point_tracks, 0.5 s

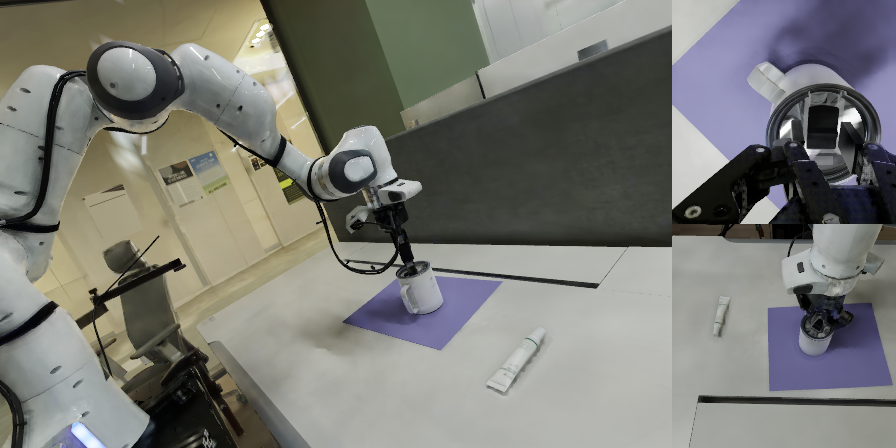R 180 104 812, 38 91 18, 5 -21 98, 33. Camera 429, -39 -90 -19
0: (393.6, 221.7, 0.791)
1: (412.8, 271.2, 0.786)
2: (409.2, 263.7, 0.838)

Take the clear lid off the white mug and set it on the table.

0: (393.7, 222.5, 0.791)
1: (413.2, 271.4, 0.789)
2: (409.6, 264.2, 0.837)
